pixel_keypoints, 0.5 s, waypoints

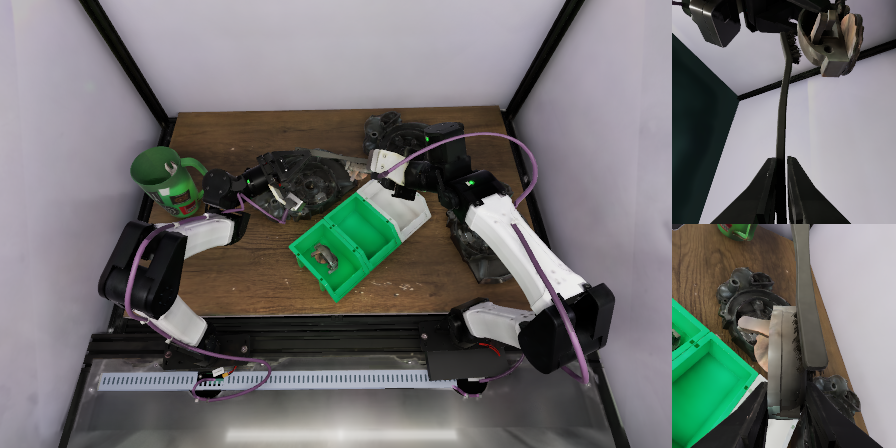R 91 -117 783, -66 -20 72, 20 -98 -9, 22. L -64 -145 763, 89 -46 -6, 8 1 100, 6. Camera 916, -2 -46 -89

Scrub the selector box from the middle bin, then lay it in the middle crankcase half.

R587431502541427498543413499 L400435476452397473450394481
